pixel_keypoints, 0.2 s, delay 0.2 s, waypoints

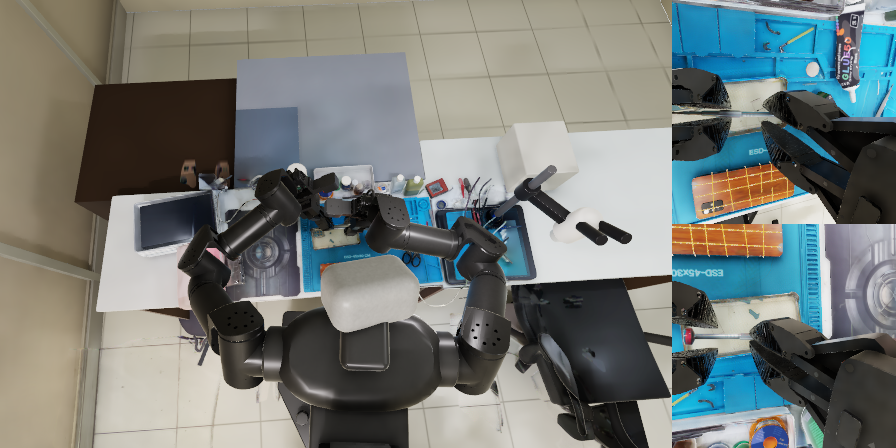R 34 8 1212, -30 23 93, -1 -97 24, 19. L -17 8 1219, 50 50 71, 1 81 -58, 7. Camera 1230, 1 -32 -95

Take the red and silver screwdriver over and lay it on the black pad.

R558481505547516496538496499 L459479504475517502477511496
